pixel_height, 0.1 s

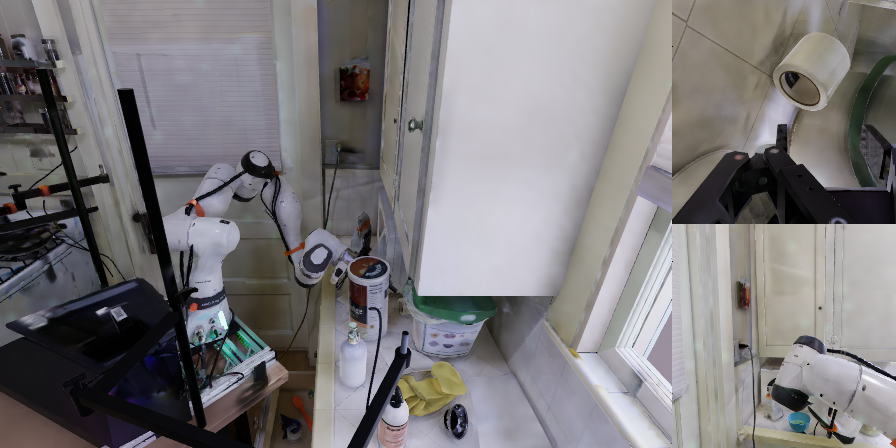R 184 816 1041, 78 51 -38, 54 -84 -1, 58. Camera 892, 0 46 89, 100 0 0

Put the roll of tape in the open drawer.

R392292079501495498501
